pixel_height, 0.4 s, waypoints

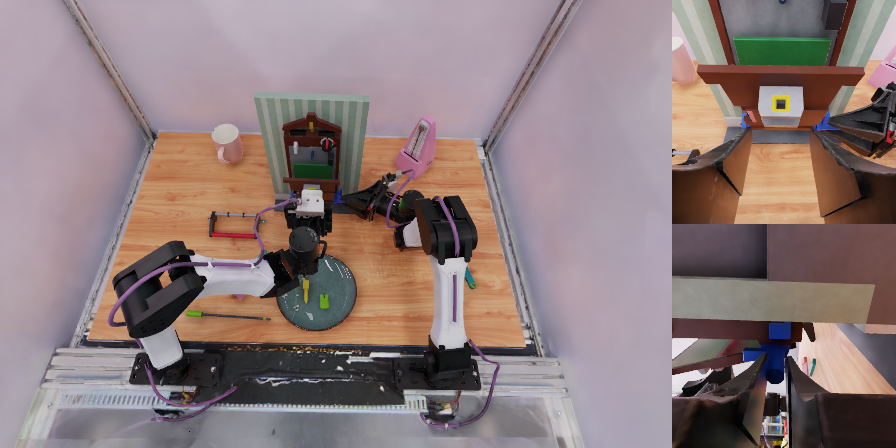R 48 829 565, -87 -2 49, -1 100 1, 15. L -44 728 482, 3 2 100, 100 0 -3, 54. Camera 917, 2 86 50, 100 -2 0

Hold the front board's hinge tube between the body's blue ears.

R346200085499501500536 L311203189500499500501
